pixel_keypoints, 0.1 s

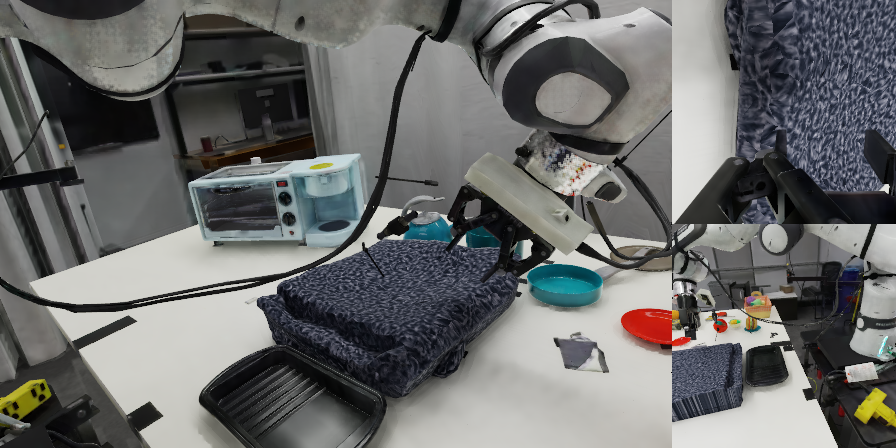R 193 53 619, -35 68 65, -69 -65 32, 60. Camera 394, -15 -94 -31

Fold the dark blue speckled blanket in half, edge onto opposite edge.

R676386468671532438604471478
